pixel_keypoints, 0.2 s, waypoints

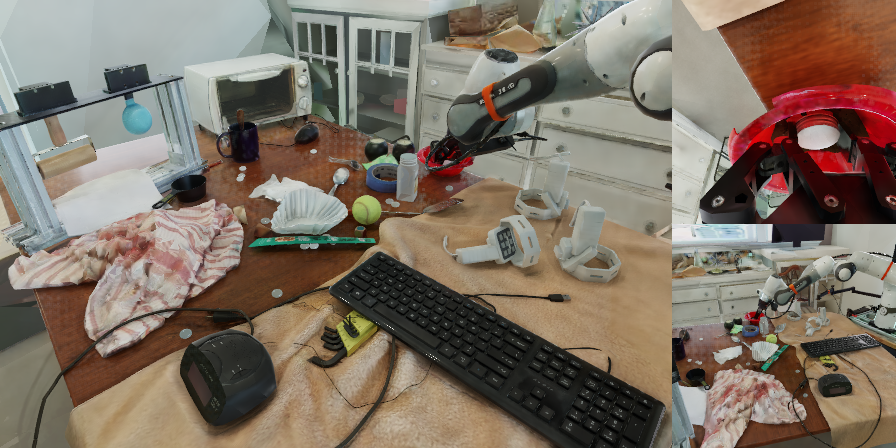R 294 -160 1184, -12 53 84, -94 21 -27, 43. Camera 509, -3 -85 -52

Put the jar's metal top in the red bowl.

R625362503611407499603409508
